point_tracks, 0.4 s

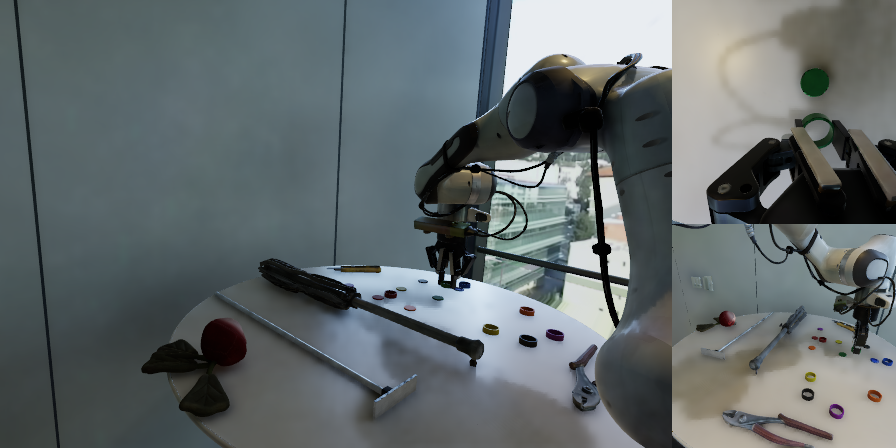R 301 157 1001, -4 99 16, -69 -15 70, 33. Camera 347, 4 -99 -16
0: (451.3, 238.7, 0.981)
1: (456.1, 284.6, 0.983)
2: (438.5, 279.6, 1.019)

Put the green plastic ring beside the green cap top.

0: (450.7, 239.0, 0.982)
1: (450.2, 283.3, 0.994)
2: (443.4, 281.4, 1.008)
